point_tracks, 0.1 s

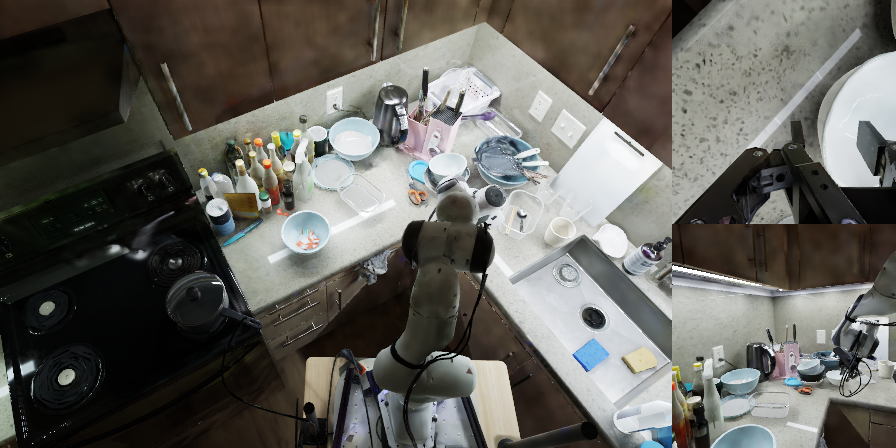R 516 -45 1656, 7 12 99, 19 -98 10, 44. Camera 1456, 0 -53 -85
0: (478.1, 207.5, 1.537)
1: (468.7, 220.5, 1.653)
2: (471.4, 204.2, 1.659)

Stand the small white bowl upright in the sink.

0: (477.6, 208.8, 1.555)
1: (469.2, 221.3, 1.671)
2: (471.8, 205.4, 1.677)
